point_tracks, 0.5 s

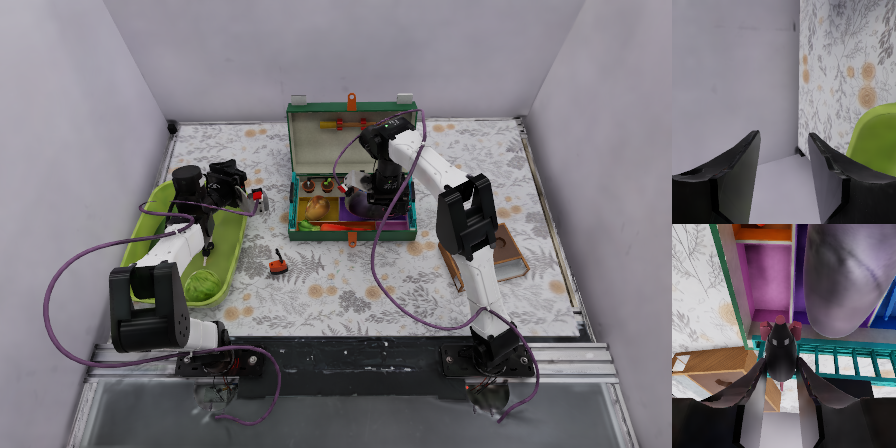R 163 -43 1041, 3 59 81, 2 -81 59, 22. L -250 -131 1002, 46 -54 71, 1 80 60, 40. Camera 972, -3 -51 -86
0: (404.2, 174.9, 0.945)
1: (400.1, 213.5, 1.029)
2: (398.8, 200.9, 1.054)
10: (201.3, 194.3, 0.916)
11: (236.7, 181.4, 1.020)
12: (232.9, 159.9, 0.984)

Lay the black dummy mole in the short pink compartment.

0: (401.5, 179.7, 0.955)
1: (397.0, 214.5, 1.045)
2: (396.4, 208.4, 1.057)
10: (201.4, 194.2, 0.917)
11: (236.8, 181.4, 1.020)
12: (232.9, 159.9, 0.984)
